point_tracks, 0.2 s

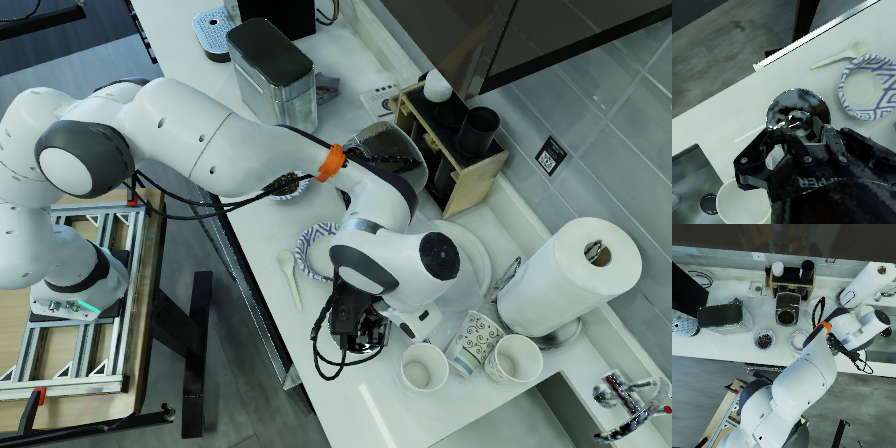R 47 190 906, -29 43 85, 4 -88 46, 42. Camera 988, 0 -46 -89
0: (381.6, 301.4, 0.804)
1: (359.0, 334.1, 0.892)
2: (359.6, 303.7, 0.921)

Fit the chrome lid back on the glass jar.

0: (368.0, 280.9, 0.795)
1: (352.4, 305.2, 0.896)
2: (352.1, 294.7, 0.905)
